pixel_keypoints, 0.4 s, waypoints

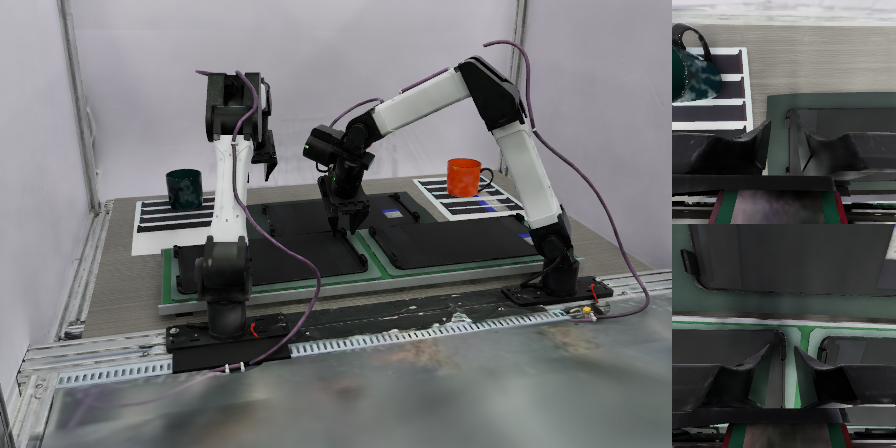R 15 7 1339, -14 58 80, 96 -11 25, 37. L -196 -123 1539, -13 48 87, 97 -11 21, 38. Camera 565, 0 -93 -38

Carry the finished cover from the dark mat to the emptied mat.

R516453500493507499521503501 L429393501438434500417437500
